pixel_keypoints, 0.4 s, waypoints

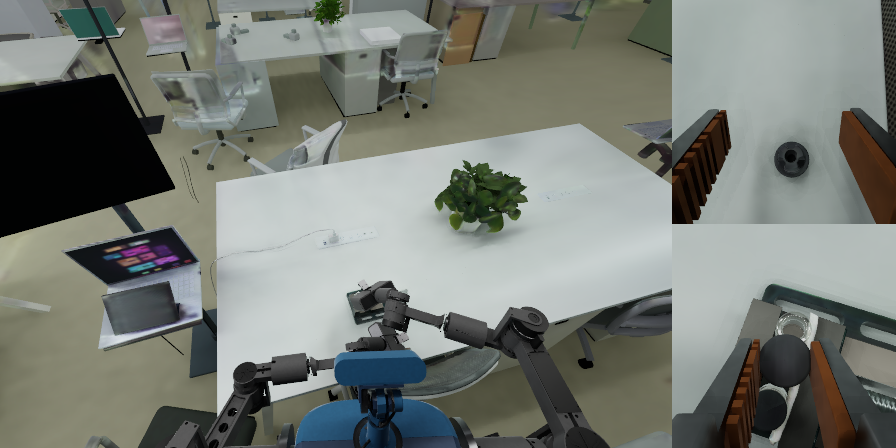R 94 266 1155, -31 20 93, 84 -41 36, 18. L 240 419 1083, 63 25 73, 38 72 -58, 43. Camera 1137, 0 -67 -75

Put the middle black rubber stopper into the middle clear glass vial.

R538606499522608501528603498 L551680498573689500565669495
